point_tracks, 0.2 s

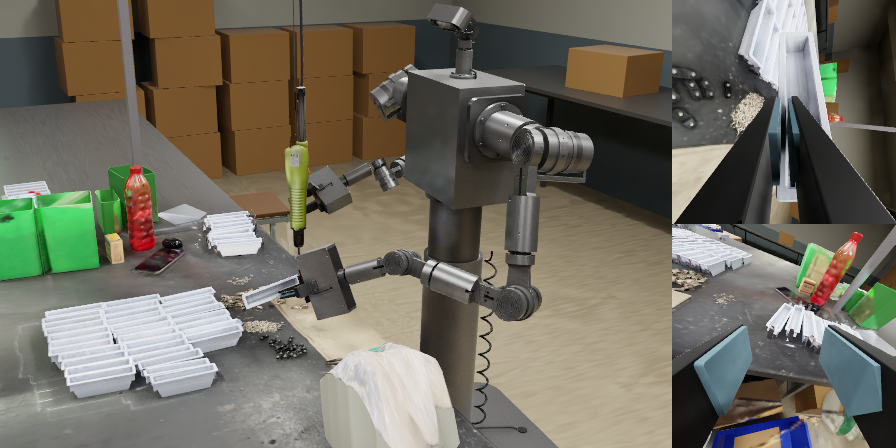R -117 -54 2294, -87 46 -18, -44 -57 70, 52. L -112 156 1743, -84 26 47, -32 -94 -6, 4. Camera 871, 0 -94 -34
0: (331.9, 188.0, 2.315)
1: (302.0, 212.7, 2.269)
2: (292.3, 199.5, 2.319)
10: (330.8, 280.6, 1.686)
11: (285.0, 287.6, 1.742)
12: (288.4, 297.4, 1.744)

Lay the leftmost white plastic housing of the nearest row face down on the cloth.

0: (331.9, 187.9, 2.315)
1: (301.9, 212.5, 2.270)
2: (292.4, 199.6, 2.319)
10: (335.5, 286.3, 1.695)
11: (289.5, 289.2, 1.752)
12: (291.9, 297.4, 1.755)
